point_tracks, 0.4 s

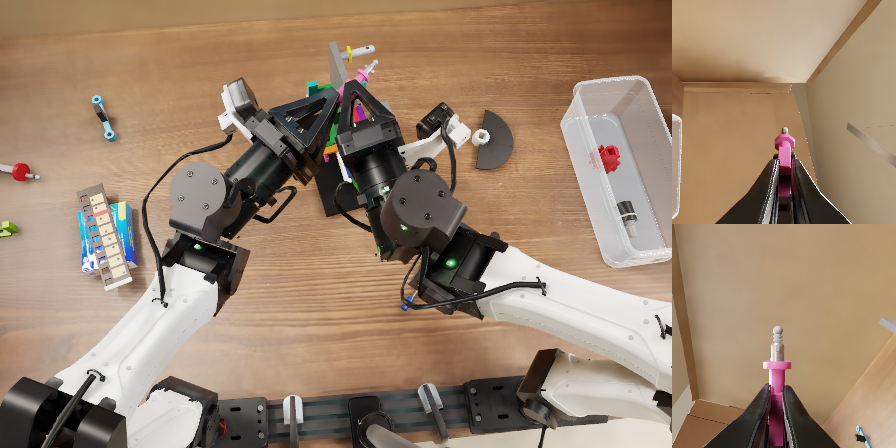R 21 -149 633, -27 -92 29, 20 24 95, 8. L -8 -141 636, 68 -73 4, -20 -24 -95, 9. Camera 891, -1 -37 -93
0: (385.6, 188.0, 0.599)
1: (352.5, 87.6, 0.620)
2: (356.5, 98.9, 0.646)
10: (256.8, 176.9, 0.631)
11: (326.1, 95.3, 0.622)
12: (331.5, 106.9, 0.650)

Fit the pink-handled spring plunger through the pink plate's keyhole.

0: (385.7, 187.9, 0.598)
1: (351.7, 84.7, 0.613)
2: (357.5, 101.0, 0.651)
10: (256.9, 176.9, 0.631)
11: (327.2, 97.2, 0.626)
12: (330.8, 105.0, 0.645)
